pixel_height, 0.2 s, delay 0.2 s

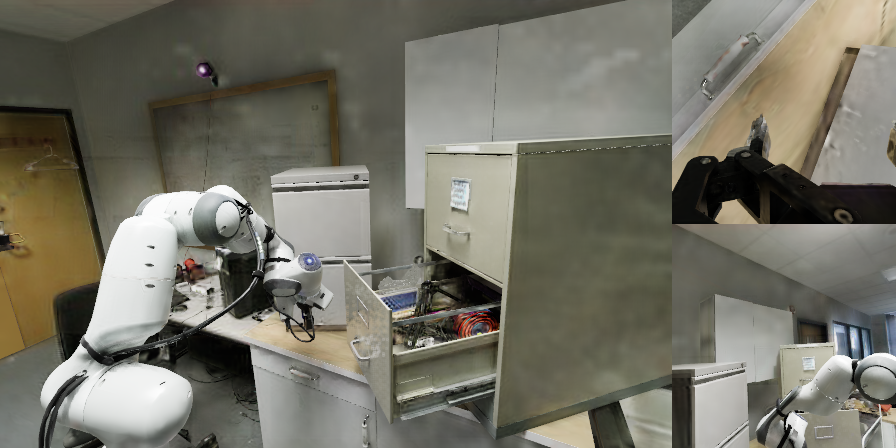R -148 607 1089, -15 82 55, -27 -57 78, 88. Camera 784, -1 23 97, 100 5 0

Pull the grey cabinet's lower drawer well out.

R308304209526515509500
